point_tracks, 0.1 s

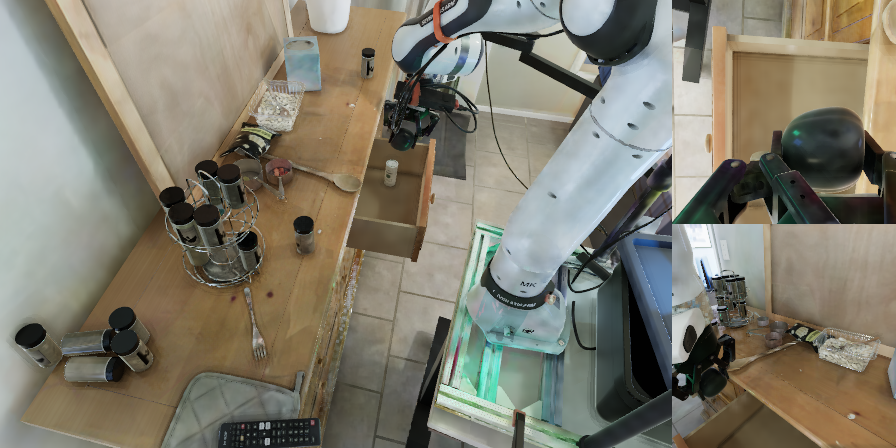R 172 -214 1096, -18 74 65, -97 -23 0, 56. Camera 1074, 0 -64 -77
0: (416.0, 98.1, 1.018)
1: (416.5, 144.7, 1.096)
2: (387.9, 138.0, 1.096)

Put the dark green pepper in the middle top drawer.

0: (416.4, 99.8, 1.022)
1: (410.7, 143.8, 1.102)
2: (396.9, 140.8, 1.103)
